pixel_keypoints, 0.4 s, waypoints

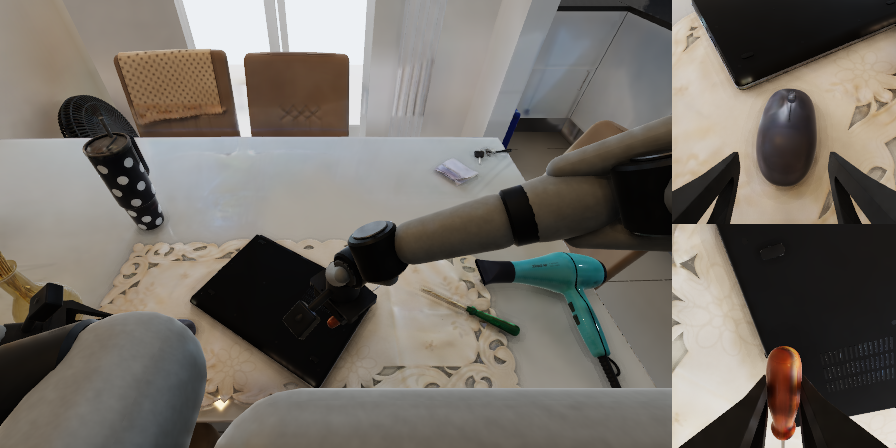R 10 171 619, -2 70 71, -67 -54 51, 19. L -404 191 589, 75 9 66, 48 63 -62, 56. Base. Camera 652, 0 -70 -72

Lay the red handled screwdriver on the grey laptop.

R454562529465621538456617513 L182675500276686503273637497 B500500500
